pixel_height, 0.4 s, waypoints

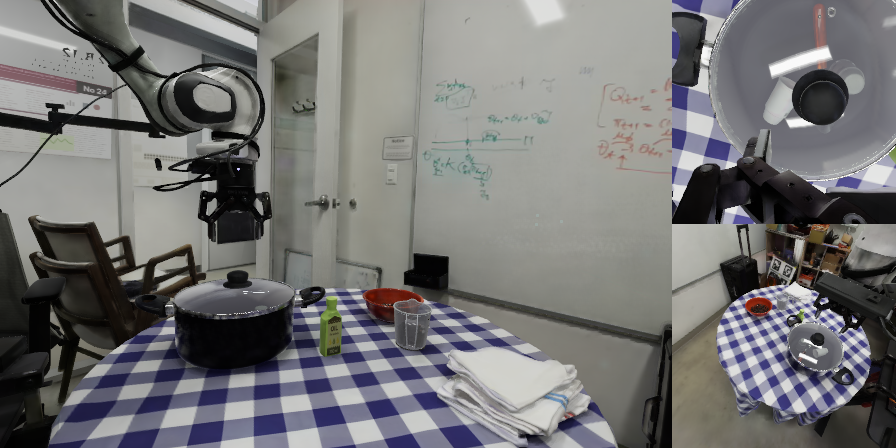R -208 111 684, 0 100 0, 86 0 51, 84. Camera 338, 0 10 99, 100 -3 0

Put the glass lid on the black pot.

done
